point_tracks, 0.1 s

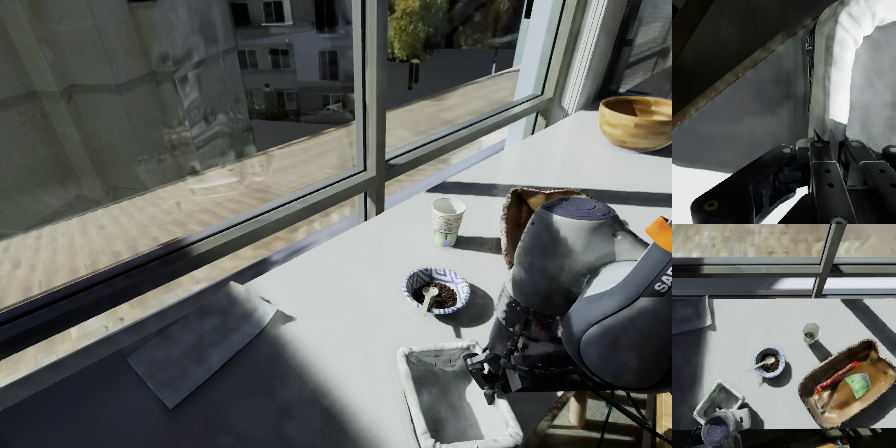R 252 273 611, -6 85 53, -100 -3 -7, 7. Camera 648, -5 -83 -55
0: (516.8, 343.5, 0.547)
1: (501.5, 394.6, 0.612)
2: (485.1, 394.7, 0.610)

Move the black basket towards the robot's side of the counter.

0: (509.5, 339.5, 0.558)
1: (504.3, 388.2, 0.627)
2: (466.4, 388.5, 0.621)
